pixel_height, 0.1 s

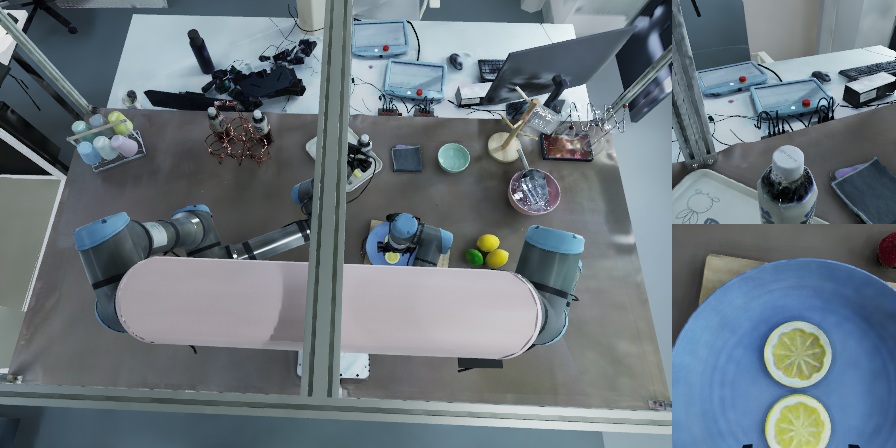R 205 1531 456, 0 100 0, 100 0 -4, 68. L 66 1394 817, 34 57 74, 91 0 -42, 87. Camera 1608, -1 94 35, 100 1 0

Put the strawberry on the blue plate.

R394253084500500500501 L357153214500500500501
